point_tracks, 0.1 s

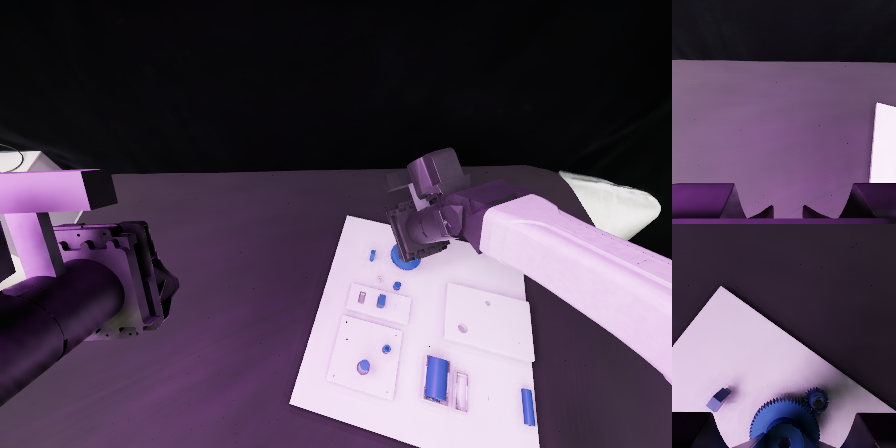R 145 59 562, -16 14 98, 94 -29 20, 30. L -204 74 328, -4 -26 96, 100 -4 3, 25. Camera 547, 0 -54 -84
0: (440.2, 251.0, 0.445)
1: (397.5, 257.7, 0.557)
2: (419.6, 249.9, 0.567)
10: (70.9, 363.7, 0.212)
11: (180.0, 286.6, 0.329)
12: (140.8, 288.5, 0.327)

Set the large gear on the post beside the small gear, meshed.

0: (439.1, 251.6, 0.449)
1: (403.7, 255.9, 0.564)
2: (412.5, 252.8, 0.568)
10: (70.9, 363.7, 0.212)
11: (179.8, 286.6, 0.329)
12: (140.9, 288.6, 0.327)
